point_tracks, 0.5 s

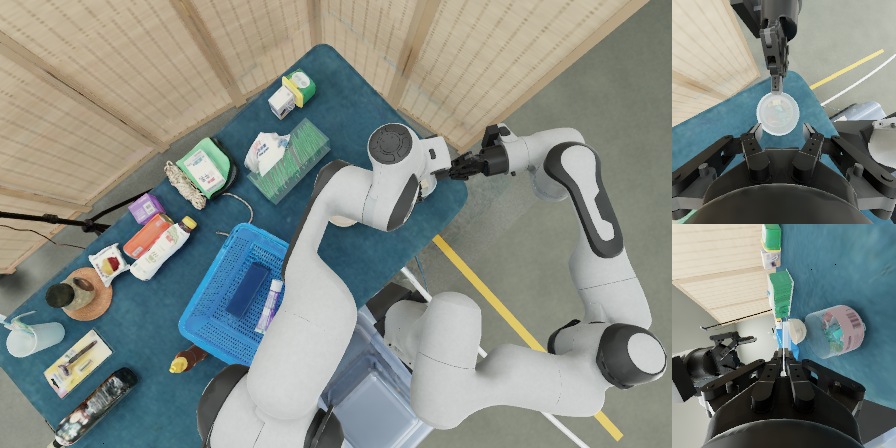R 283 -137 887, -96 21 19, 25 30 92, 3. L 194 -110 828, 33 5 94, 23 96 -13, 65. Camera 1016, 0 -10 -99
0: (488.1, 162.0, 0.864)
1: (441.6, 171.2, 0.876)
2: (441.2, 174.9, 0.897)
10: (407.2, 170.3, 0.715)
11: (417.8, 196.1, 0.822)
12: (409.0, 164.1, 0.833)

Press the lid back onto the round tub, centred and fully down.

0: (484.4, 162.0, 0.909)
1: (441.7, 173.1, 0.912)
2: (440.3, 174.7, 0.932)
10: (417.6, 168.1, 0.761)
11: (425.1, 191.7, 0.871)
12: (416.3, 161.3, 0.879)
